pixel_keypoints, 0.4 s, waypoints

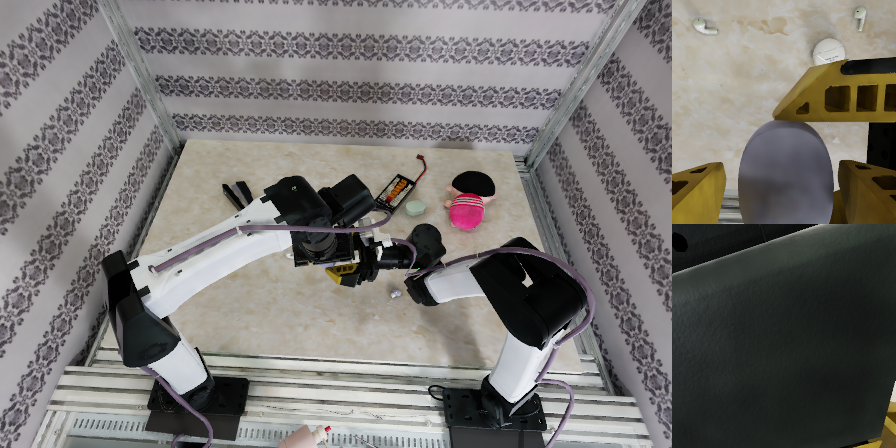R -12 64 717, -99 -1 -12, -6 -82 57, 58. L -20 59 706, 7 29 95, 99 -13 -4, 56. Camera 837, 1 -57 -82

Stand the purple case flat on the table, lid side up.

R552547500495571502493525497 L482522497511540496470548499
